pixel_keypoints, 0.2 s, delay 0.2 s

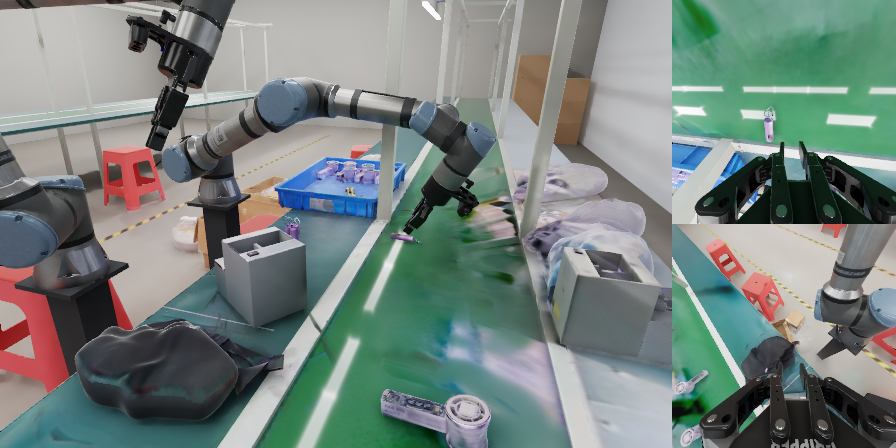R -305 -137 694, -35 94 -1, -51 -18 84, 31. L 202 9 1128, -43 68 59, -35 48 -80, 26. Camera 477, 1 -93 -36

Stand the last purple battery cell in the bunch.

R346280500323379497319379503 L597457515570508516576495519
